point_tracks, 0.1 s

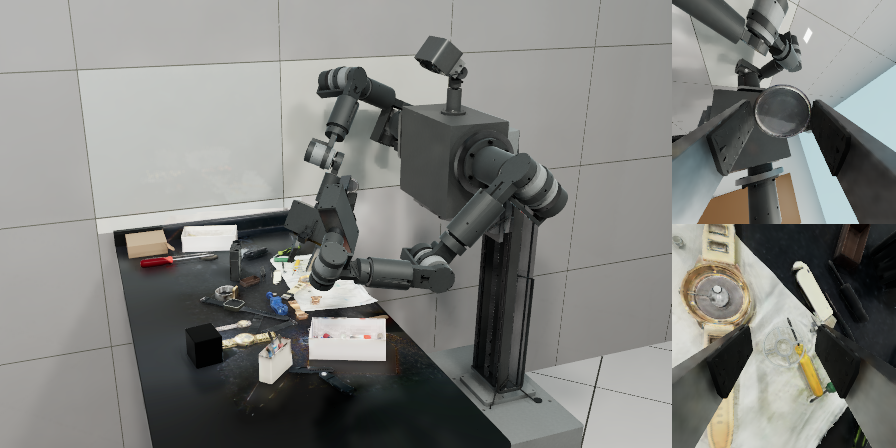R -100 108 1969, -35 93 12, -85 -37 38, 53. L 31 -88 1734, 20 -69 70, -27 -73 -63, 47. Camera 811, 0 -94 -34
0: (315.4, 222.9, 1.955)
1: (311.3, 267.8, 1.955)
2: (289.7, 257.6, 1.983)
10: (339.0, 221.6, 1.650)
11: (345.1, 177.9, 1.713)
12: (352.2, 198.6, 1.755)

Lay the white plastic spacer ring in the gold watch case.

0: (315.4, 223.5, 1.956)
1: (311.3, 268.4, 1.956)
2: (289.6, 258.1, 1.984)
10: (339.0, 221.6, 1.650)
11: (345.4, 178.7, 1.714)
12: (351.9, 197.8, 1.754)
